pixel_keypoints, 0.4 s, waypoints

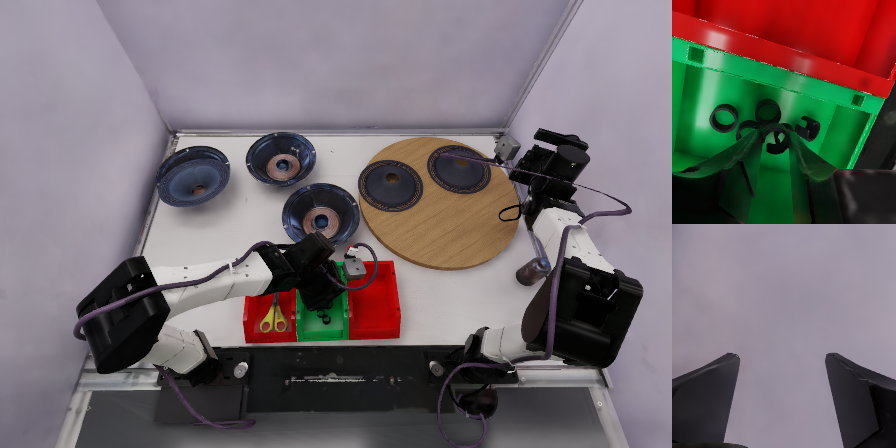R 518 -166 780, 37 -65 66, 12 -67 -73, 70. L -26 184 820, 52 39 76, 32 74 -60, 20. Camera 856, 0 -51 -86

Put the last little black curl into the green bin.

R726437500710418503735366496 L461601511494627511491612502
